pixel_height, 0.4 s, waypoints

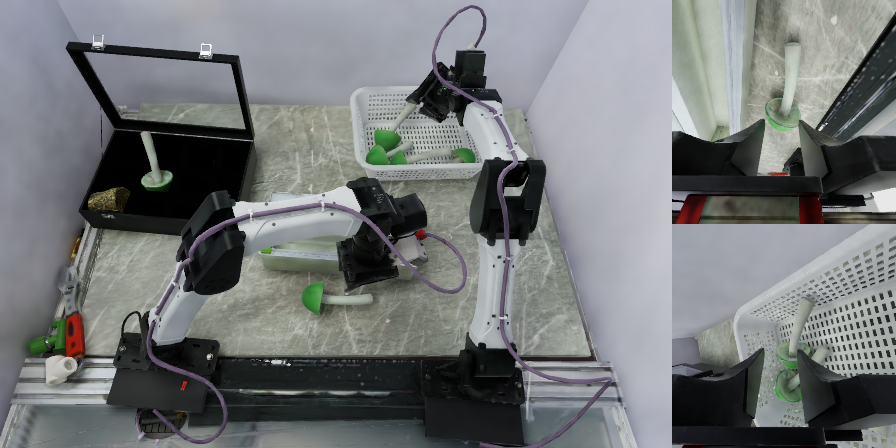R 219 789 797, -27 59 76, 77 60 -19, 41. L 46 826 352, 5 100 -3, 21 -4 -98, 43. Camera 939, 2 87 50, 100 -2 0

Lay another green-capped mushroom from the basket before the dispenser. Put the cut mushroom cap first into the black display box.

R421102136494511506501 L354282105505508502501
